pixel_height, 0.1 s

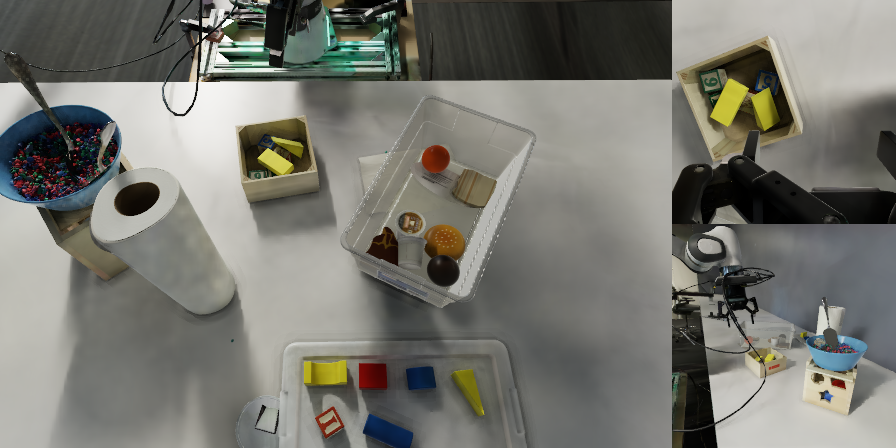R -93 478 580, -18 98 -10, 16 13 98, 87. Camera 670, -1 88 48, 100 1 0

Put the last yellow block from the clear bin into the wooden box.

R284052190500499498501
